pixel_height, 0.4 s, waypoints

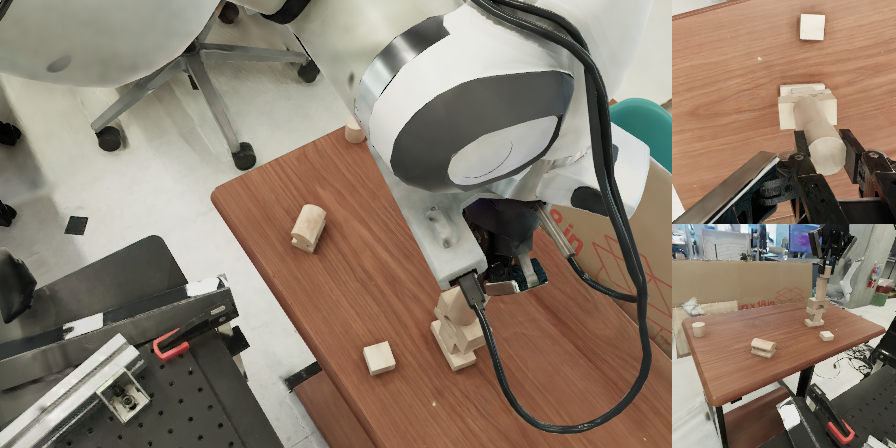R 136 558 329, -1 100 -1, -35 0 94, 29. Camera 733, 0 82 57, 100 0 0

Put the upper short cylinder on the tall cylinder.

R481272170501500498471
